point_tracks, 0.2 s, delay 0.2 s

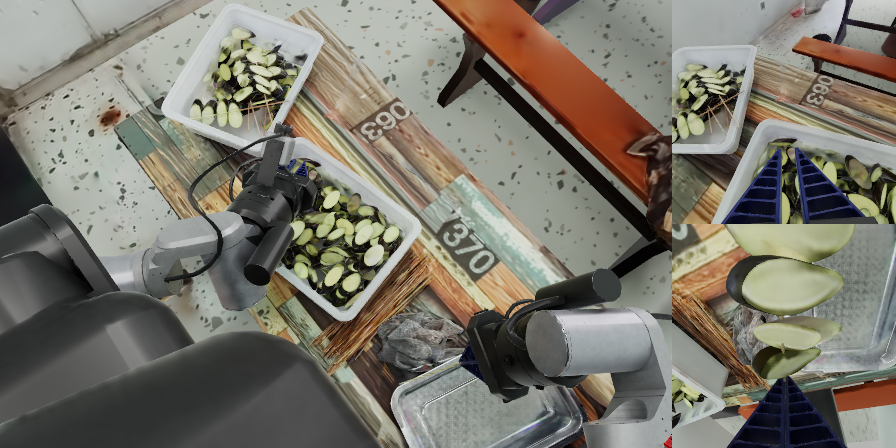R 204 217 751, -17 31 93, 32 92 -25, 3. L -67 -106 841, 27 -58 77, 95 30 -10, 16. Camera 930, 0 -34 -94
0: (503.7, 357.8, 0.639)
1: (462.6, 354.3, 0.754)
2: (468.2, 368.6, 0.748)
10: (273.2, 200.8, 0.749)
11: (307.8, 166.7, 0.839)
12: (288.6, 160.9, 0.843)

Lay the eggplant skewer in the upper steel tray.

0: (522.7, 388.9, 0.645)
1: (478.1, 386.1, 0.757)
2: (483.8, 398.6, 0.751)
10: (275.5, 185.8, 0.762)
11: (301.5, 152.6, 0.856)
12: (282.0, 149.7, 0.859)
